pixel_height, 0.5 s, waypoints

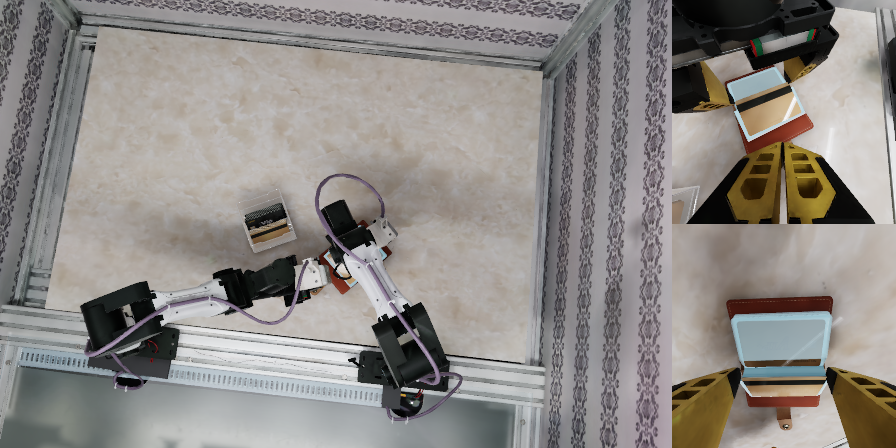R 42 1415 185, 7 99 7, 63 1 -78, 84. L -38 1398 133, 75 64 17, 23 0 -97, 0. Camera 1451, 0 98 18, 100 0 0

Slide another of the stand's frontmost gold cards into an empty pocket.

R354257030495498503494
